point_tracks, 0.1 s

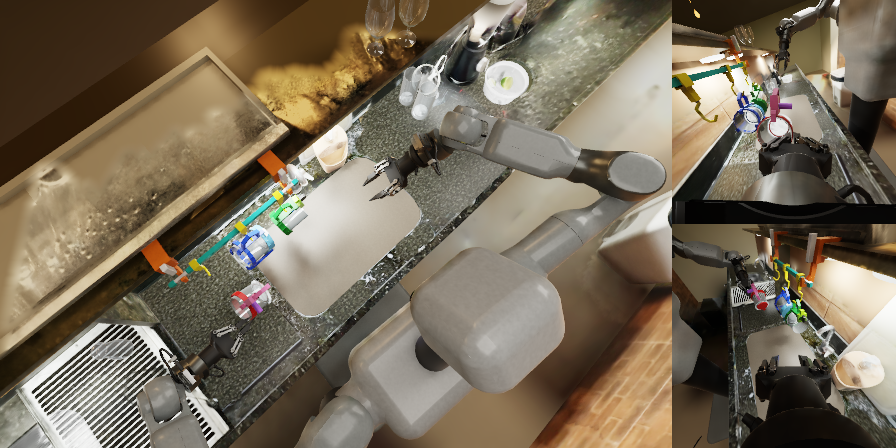R 94 -92 1078, -65 45 61, -37 -89 26, 49. L -234 262 1058, 59 -52 62, 65 76 1, 8. Camera 1272, 0 -29 -96
0: (401.3, 168.6, 1.005)
1: (374.0, 202.1, 1.069)
2: (364.4, 181.0, 1.087)
10: (217.8, 349.4, 0.983)
11: (255.1, 322.1, 1.058)
12: (248.4, 314.4, 1.058)

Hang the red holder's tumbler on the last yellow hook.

0: (401.3, 168.5, 1.005)
1: (374.0, 202.2, 1.069)
2: (364.3, 180.9, 1.087)
10: (212.0, 349.4, 0.987)
11: (246.7, 317.0, 1.053)
12: (241.2, 312.2, 1.054)
